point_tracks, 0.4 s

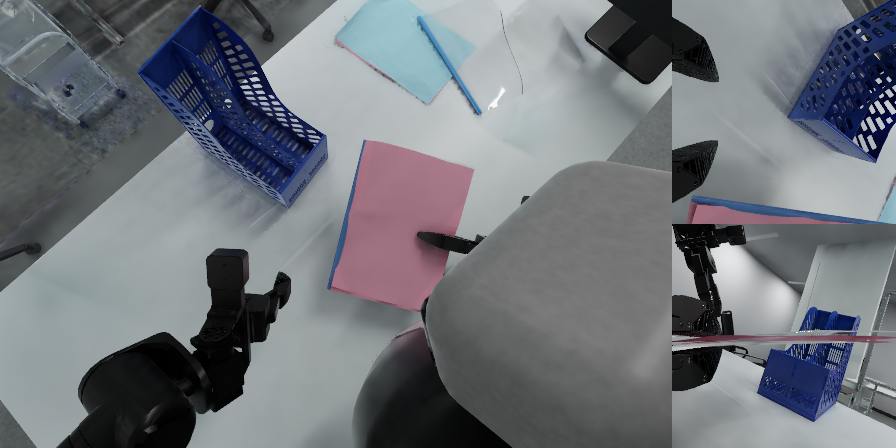R 174 22 750, -97 -25 1, 3 -11 99, 7. L -136 93 693, 4 -34 94, 100 6 -2, 59. Camera 860, 0 -22 -98
0: (480.6, 249.9, 0.750)
1: (423.9, 236.2, 0.737)
2: (421.3, 234.2, 0.764)
10: (245.2, 310.3, 0.580)
11: (283.7, 275.6, 0.692)
12: (241.5, 273.1, 0.694)

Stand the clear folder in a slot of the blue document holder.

0: (484.7, 240.8, 0.729)
1: (427.1, 226.4, 0.714)
2: (425.1, 223.2, 0.733)
10: (215.0, 341.4, 0.563)
11: (258.8, 290.1, 0.669)
12: (207.1, 291.5, 0.668)
